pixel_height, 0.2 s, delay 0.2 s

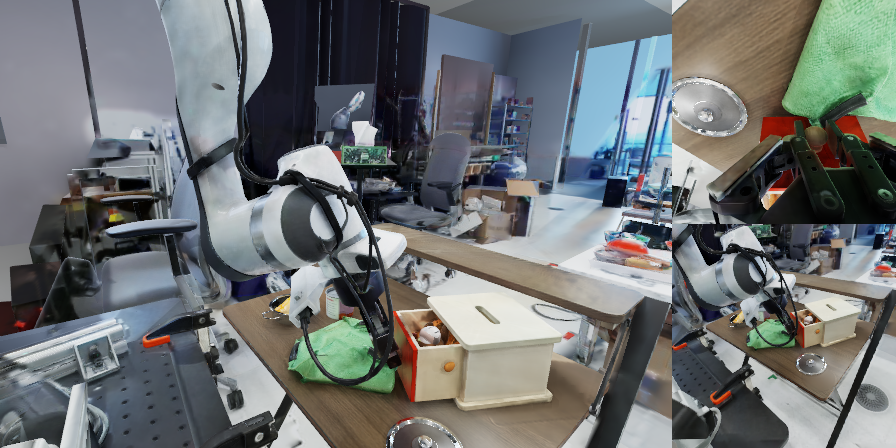R 86 334 476, 38 93 2, -10 3 99, 24. Camera 387, 0 24 97, 100 0 0

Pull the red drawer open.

R371353054503502501476
